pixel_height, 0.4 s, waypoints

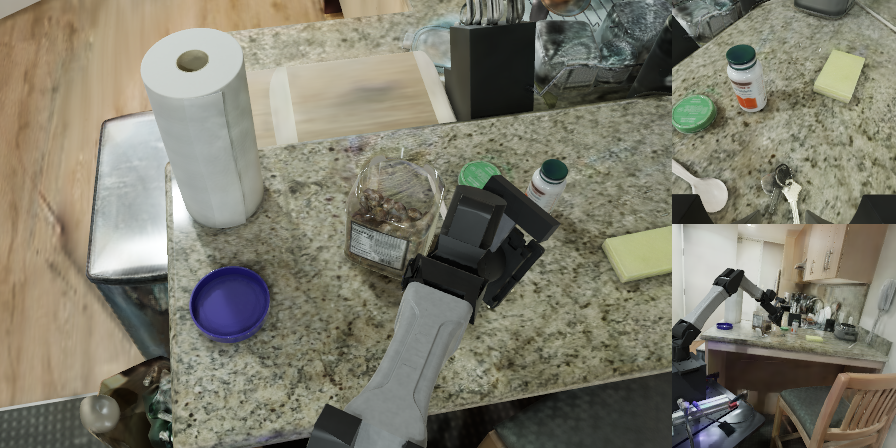R 222 736 414, 62 58 52, 64 1 -77, 38. Camera 817, 0 83 56, 100 -1 0

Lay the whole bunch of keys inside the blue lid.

R511264044501513497499
